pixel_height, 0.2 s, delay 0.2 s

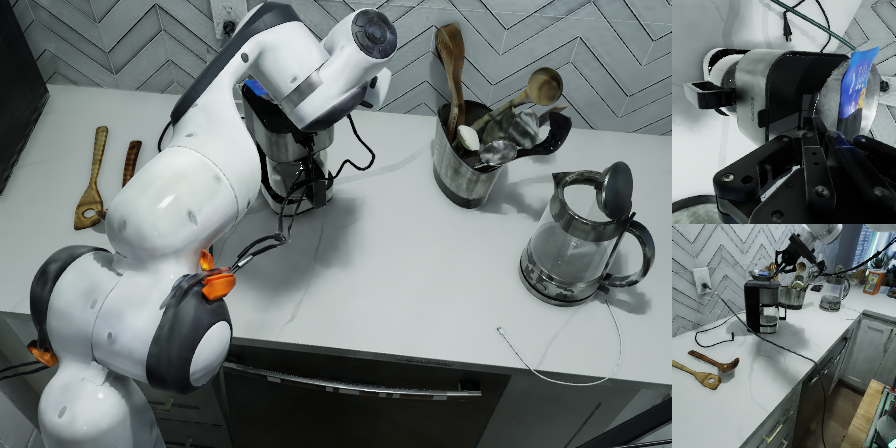R -57 788 898, -33 78 53, -40 -62 67, 6. Camera 1090, 0 79 61, 100 0 0

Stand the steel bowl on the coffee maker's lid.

R304100295500500500494
